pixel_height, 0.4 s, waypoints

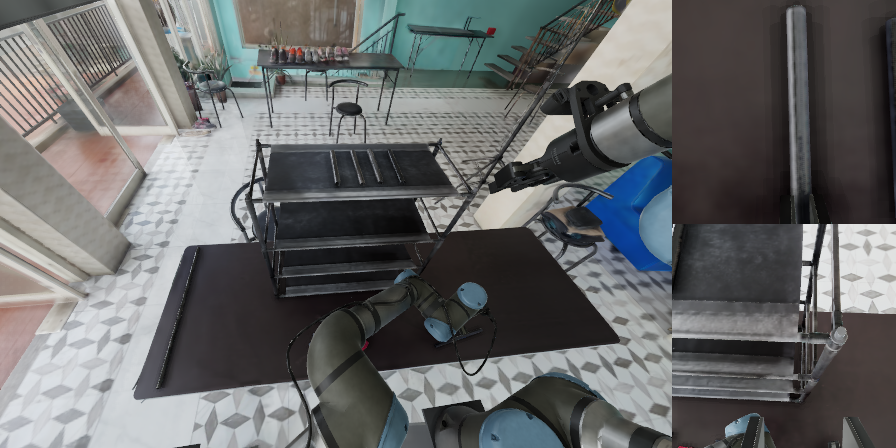R 362 294 371, -7 88 48, 99 0 15, 45. L 508 933 317, 24 97 7, 29 0 -96, 11. Camera 952, 5 76 65, 100 -6 0

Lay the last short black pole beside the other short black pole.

R505187658500500500501 L450322019501499500534
